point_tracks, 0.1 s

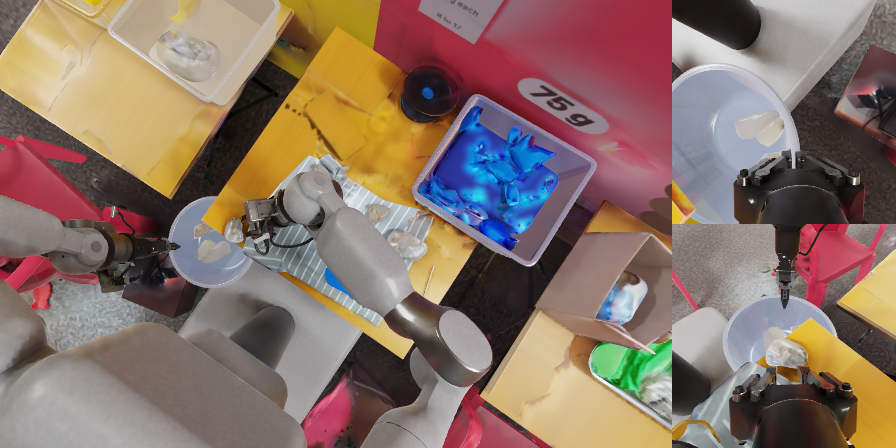R -221 9 956, -59 20 79, -24 -97 6, 27. L -422 61 1054, 27 4 96, -95 15 26, 4. Camera 972, 0 -6 -100
0: (266.6, 217.5, 0.861)
1: (246.6, 237.4, 0.954)
2: (242.2, 218.4, 0.957)
10: (144.4, 247.8, 0.939)
11: (173.7, 247.4, 1.057)
12: (181.2, 246.3, 1.051)

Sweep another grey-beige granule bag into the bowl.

0: (257.2, 220.0, 0.866)
1: (236.1, 239.8, 0.956)
2: (231.8, 221.0, 0.958)
10: (144.5, 247.7, 0.939)
11: (174.4, 247.3, 1.057)
12: (180.7, 246.3, 1.052)
